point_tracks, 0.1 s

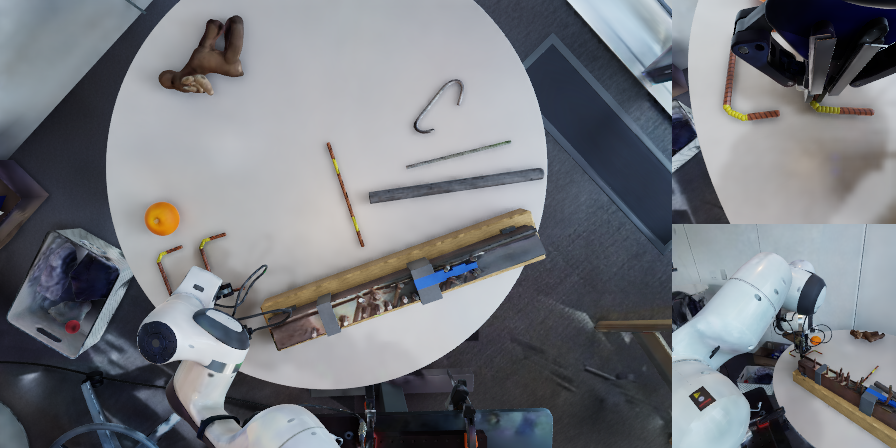R -280 146 1110, 2 -12 99, 96 -29 -5, 8. Camera 1100, -1 13 -99
0: (197.6, 303.1, 0.991)
1: (207.5, 289.9, 1.111)
2: (219.2, 286.4, 1.110)

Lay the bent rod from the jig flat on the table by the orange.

0: (196.8, 303.9, 0.994)
1: (208.4, 290.0, 1.113)
2: (216.5, 287.4, 1.112)
